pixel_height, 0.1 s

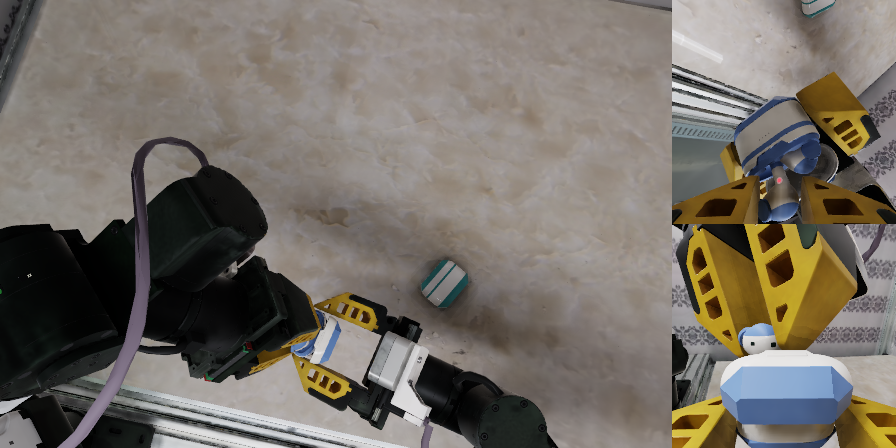R -25 555 31, -91 -14 40, 41 -7 91, 44. L -39 518 27, 58 80 -13, 74 -45 50, 16. Camera 779, -1 97 24, 100 1 0

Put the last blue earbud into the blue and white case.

R313335224500500500490 L294337260500500500515
